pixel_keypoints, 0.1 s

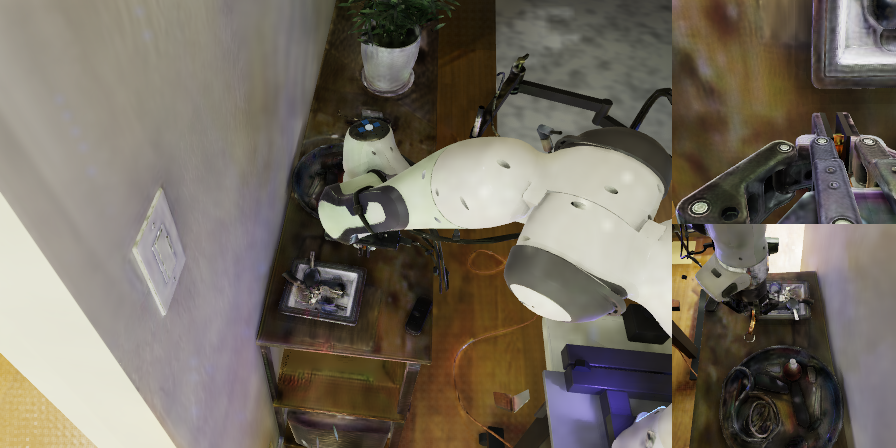R 61 55 1211, 2 63 78, -98 -16 15, 10. Camera 1046, 0 -63 -78

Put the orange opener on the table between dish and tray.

R526499529528551528520549526
